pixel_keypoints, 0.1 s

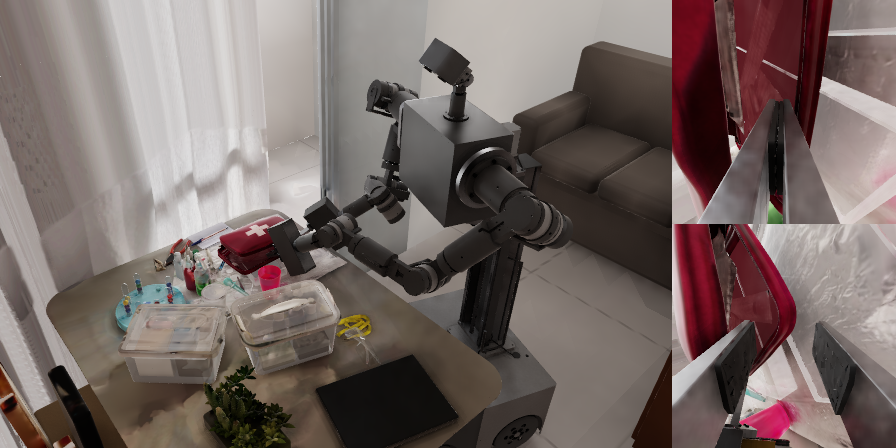R -108 57 1810, -79 48 39, 61 67 41, 37. L -195 90 1760, -57 18 80, 44 89 11, 0. Camera 1120, 0 -83 -56

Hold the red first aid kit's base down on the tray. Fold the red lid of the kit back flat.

R494490497459511495469526494 L456535500438549500435541500
